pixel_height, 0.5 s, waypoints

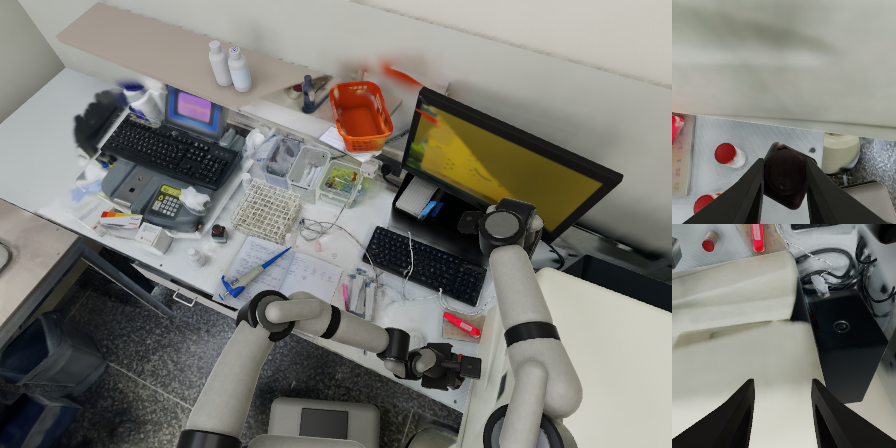R 372 722 314, 32 94 -13, 53 -6 85, 36. L 300 986 124, 71 68 -18, -25 0 -97, 26. Camera 1128, 1 88 48, 100 -1 0

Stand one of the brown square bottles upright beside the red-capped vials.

R515260406500500500501 L456377124500500500474
